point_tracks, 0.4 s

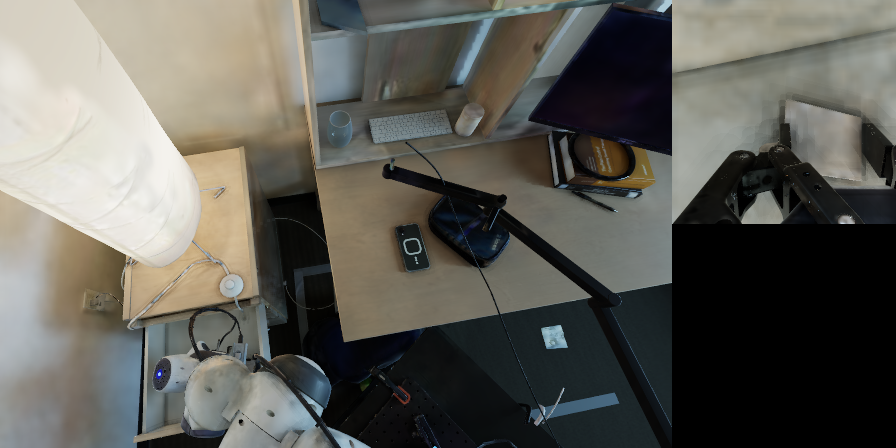R -293 475 1057, 34 35 87, -1 93 -37, 55. Camera 981, 0 -38 -93
0: (222.2, 371.2, 0.952)
1: (247.4, 357.2, 1.071)
2: (244.7, 382.5, 1.043)

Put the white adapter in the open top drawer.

0: (222.3, 371.5, 0.949)
1: (247.0, 363.0, 1.061)
2: (245.5, 377.3, 1.046)
